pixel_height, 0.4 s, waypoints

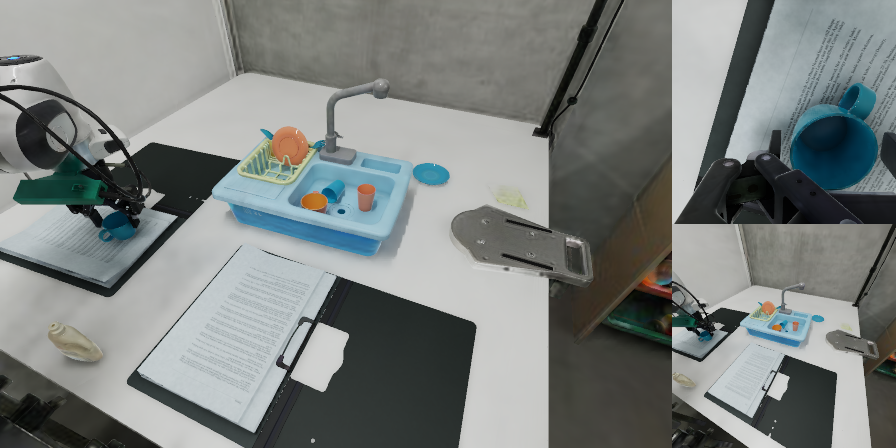R -468 513 546, -2 100 5, -100 -2 -1, 74. Camera 559, 0 69 73, 100 0 0

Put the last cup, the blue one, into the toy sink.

R120224044500500499443
